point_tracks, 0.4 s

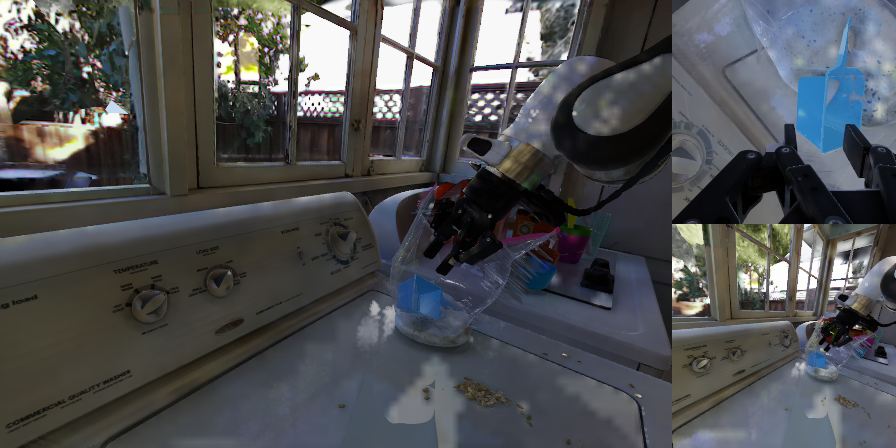R 174 62 558, -50 78 36, 25 53 -81, 42. Camera 313, 7 -96 -26
0: (484.2, 203.5, 0.514)
1: (428.8, 249.4, 0.583)
2: (446.8, 271.8, 0.532)

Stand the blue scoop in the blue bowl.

0: (476.4, 222.9, 0.518)
1: (421.3, 263.1, 0.592)
2: (435.6, 287.5, 0.541)
